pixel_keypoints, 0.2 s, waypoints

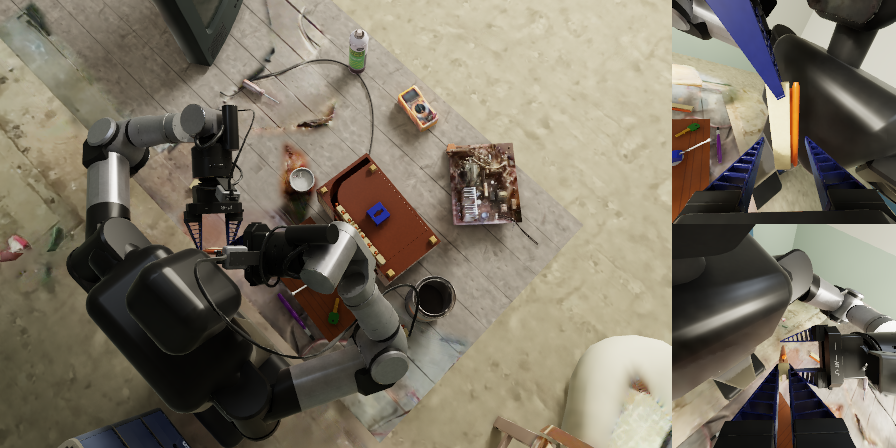R -228 59 1059, -82 3 57, -3 -100 1, 14. L -268 57 1120, 5 100 -2, -86 3 -51, 61. Camera 1451, -1 -22 -97

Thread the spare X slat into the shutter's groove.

R435542500393549500392534500 L378450500360532499399529502
